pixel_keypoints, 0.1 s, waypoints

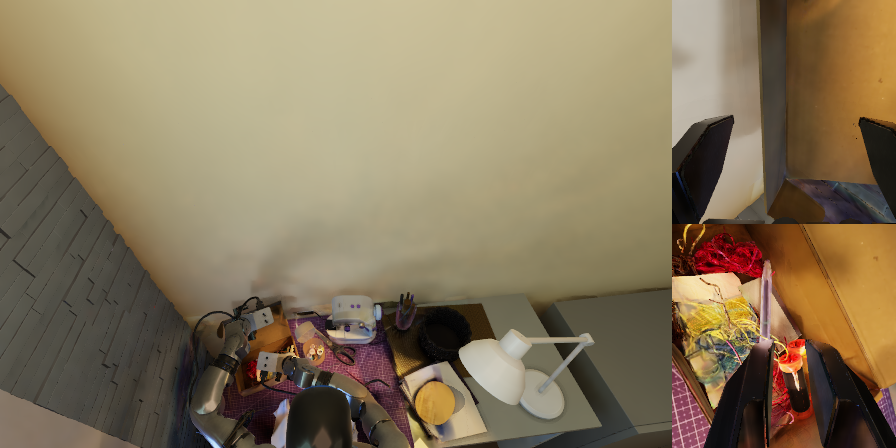R -195 436 1034, -55 20 81, 13 -94 32, 17. L -278 307 1033, -5 11 99, 32 94 -9, 72. Camera 1122, -3 -69 -72

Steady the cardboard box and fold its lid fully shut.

R459709491442706495443696490 L405654500420665499410619501
